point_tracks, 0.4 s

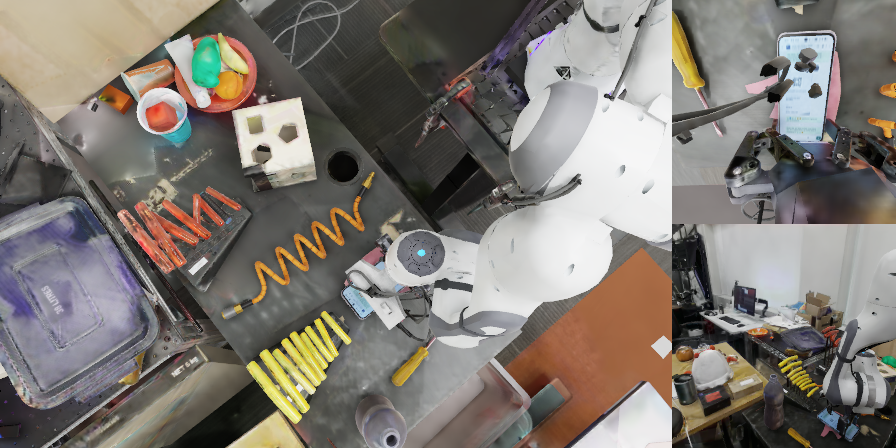R 133 96 1165, 0 16 99, -61 -78 13, 79. Camera 1186, 0 -16 -99
0: (405.0, 264.3, 1.047)
1: (412.7, 287.5, 1.159)
2: (383.8, 250.9, 1.172)

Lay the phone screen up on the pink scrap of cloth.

0: (402.4, 264.1, 1.056)
1: (410.7, 288.4, 1.168)
2: (380.5, 249.8, 1.181)
